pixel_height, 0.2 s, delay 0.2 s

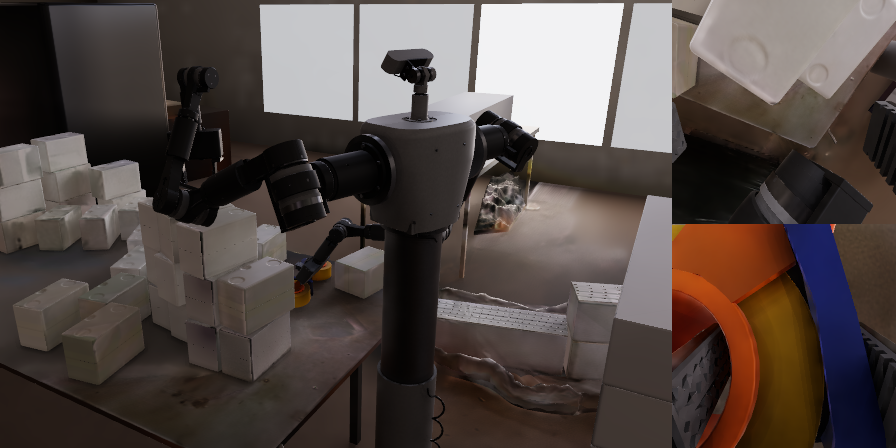R -137 983 2028, -50 82 29, 43 -5 90, 49. L -388 460 1631, 6 100 -3, 100 -6 -5, 80. Camera 1064, 0 34 94, 100 0 0

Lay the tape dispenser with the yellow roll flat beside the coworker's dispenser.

R300279059494530499459 L200179604500500500500
